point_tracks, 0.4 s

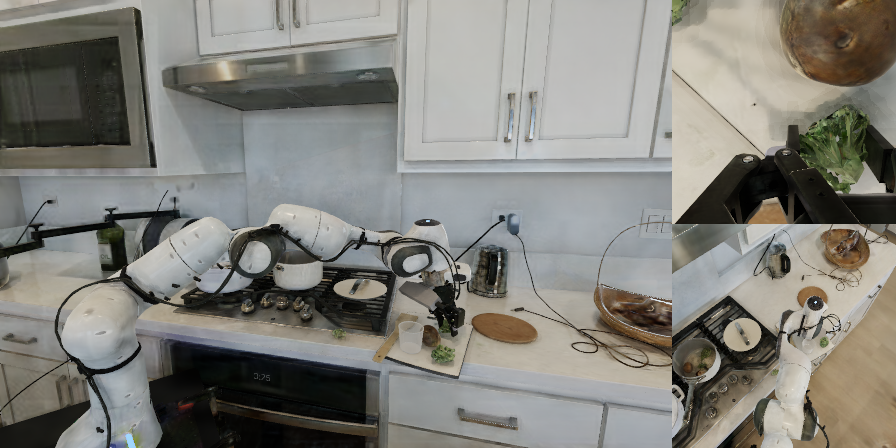R 333 312 969, 25 93 28, -43 -15 89, 44. Camera 515, -1 -98 -18
0: (441.4, 293.8, 0.936)
1: (455.9, 333.6, 0.940)
2: (440.0, 324.2, 0.998)

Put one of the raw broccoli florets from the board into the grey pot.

0: (428.1, 258.8, 0.935)
1: (438.7, 295.7, 0.960)
2: (432.8, 292.9, 0.982)
